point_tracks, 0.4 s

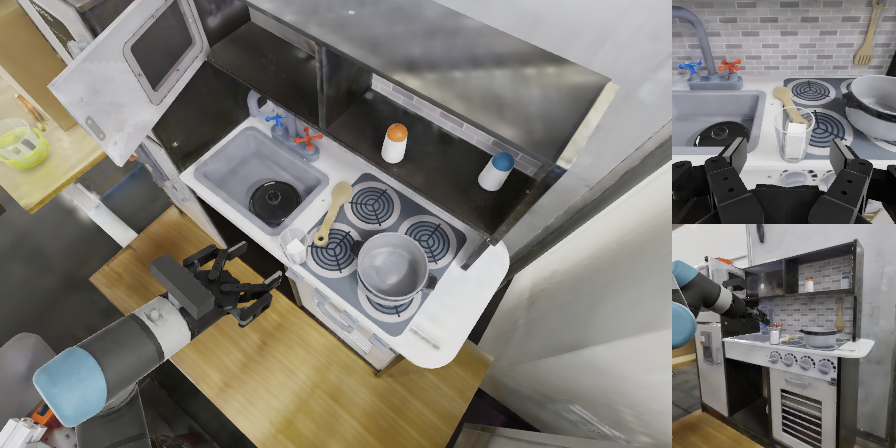R -128 64 597, 58 -41 70, 77 57 -30, 72. Camera 914, 0 -46 -89
0: (195.9, 304.4, 0.512)
1: (238.7, 246.4, 0.611)
2: (278.1, 280.0, 0.584)

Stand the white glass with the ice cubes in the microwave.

0: (203.8, 306.9, 0.518)
1: (243.8, 248.1, 0.615)
2: (283.7, 280.8, 0.590)
